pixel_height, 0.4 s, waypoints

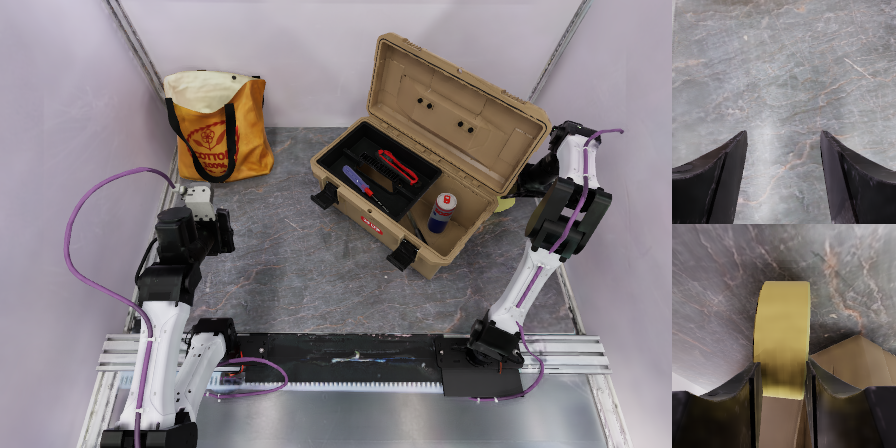R 451 866 579, -14 98 11, -11 9 -99, 30. L -295 742 399, 0 55 84, 100 1 0, 56. Camera 954, -2 87 49, 100 3 0

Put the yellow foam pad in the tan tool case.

R518185135516474476494 L216231213499500500501
